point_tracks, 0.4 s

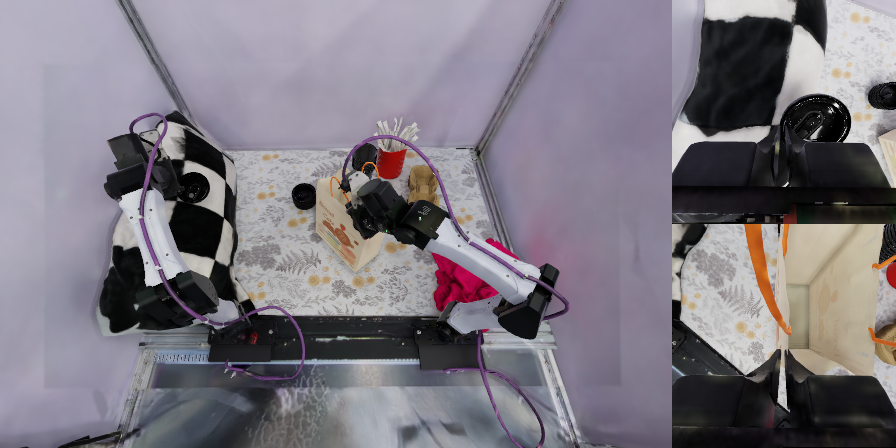R 55 -1 805, -47 -14 87, 76 -57 32, 4. L -437 -96 820, -21 -21 95, 95 -28 15, 7. Camera 957, -2 -51 -86
0: (383.8, 230.6, 0.700)
1: (353.3, 226.2, 0.801)
2: (359.9, 221.1, 0.809)
10: (159.8, 193.5, 0.705)
11: (180.2, 187.2, 0.822)
12: (170.0, 189.8, 0.818)

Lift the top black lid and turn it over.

0: (384.0, 231.1, 0.701)
1: (350.4, 229.3, 0.798)
2: (363.1, 219.4, 0.813)
10: (159.9, 193.6, 0.705)
11: (178.9, 187.6, 0.821)
12: (171.4, 189.6, 0.818)
